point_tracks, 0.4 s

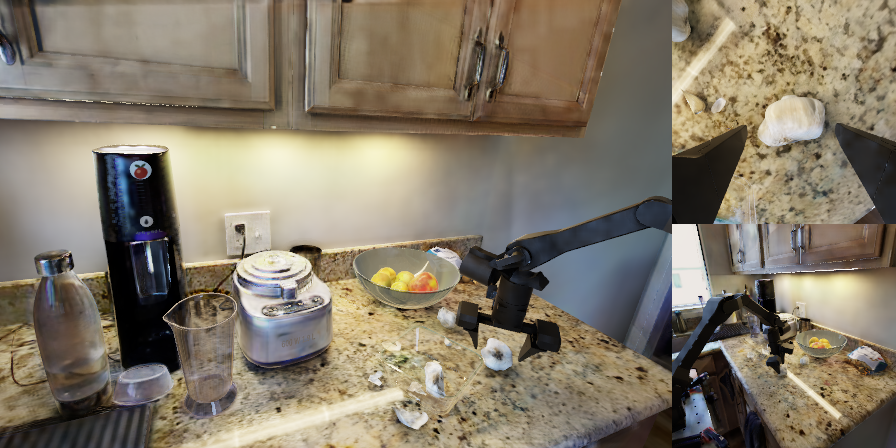R 345 269 714, 2 89 45, 91 17 -37, 81. Camera 502, 5 -95 -31
0: (510.4, 306.2, 0.660)
1: (472.9, 343.1, 0.733)
2: (524.7, 357.9, 0.696)

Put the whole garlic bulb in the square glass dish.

0: (509.9, 309.5, 0.665)
1: (472.1, 346.3, 0.736)
2: (523.8, 361.1, 0.700)
